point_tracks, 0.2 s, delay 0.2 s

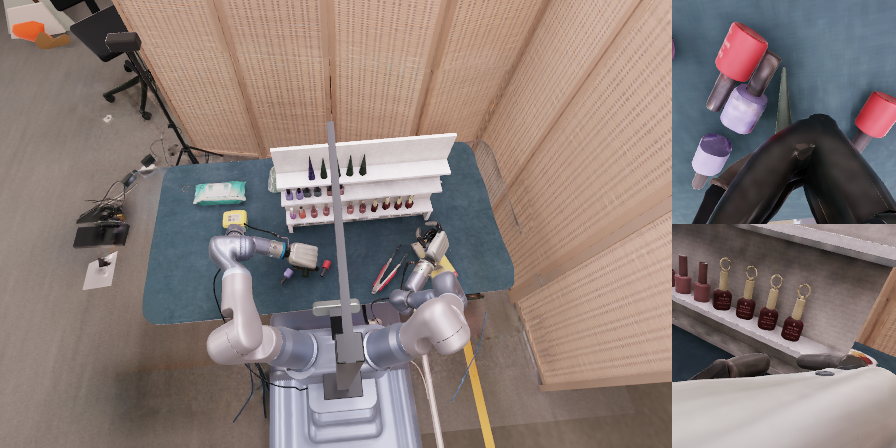R 324 10 1322, -49 -77 42, 84 -54 -2, 23, tips -11 94 115, -30 116 140, -36 77 107, -45 70 82, -59 66 70. L -113 170 1332, -1 63 78, 100 5 -2, 17, tips -1 93 111, 17 112 143, 21 79 91, 37 76 80, 50 77 62. Camera 1289, 0 -46 -89
0: (442.7, 252.6, 1.272)
1: (418.1, 229.9, 1.322)
2: (427.9, 223.6, 1.322)
3: (-0.011, 0.094, 0.115)
4: (-0.030, 0.116, 0.140)
5: (-0.036, 0.077, 0.107)
6: (-0.045, 0.070, 0.082)
7: (-0.059, 0.066, 0.070)
10: (304.1, 251.2, 1.239)
11: (310.8, 269.6, 1.332)
12: (301.1, 269.2, 1.333)
13: (-0.001, 0.093, 0.111)
14: (0.017, 0.112, 0.143)
15: (0.021, 0.079, 0.091)
16: (0.037, 0.076, 0.080)
17: (0.050, 0.077, 0.062)

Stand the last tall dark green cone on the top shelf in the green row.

0: (442.6, 252.6, 1.272)
1: (417.5, 230.2, 1.322)
2: (428.3, 223.3, 1.322)
3: (-0.011, 0.094, 0.114)
4: (-0.030, 0.115, 0.140)
7: (-0.059, 0.066, 0.069)
10: (317.4, 242.0, 1.143)
11: (320.0, 252.3, 1.256)
12: (314.4, 252.4, 1.254)
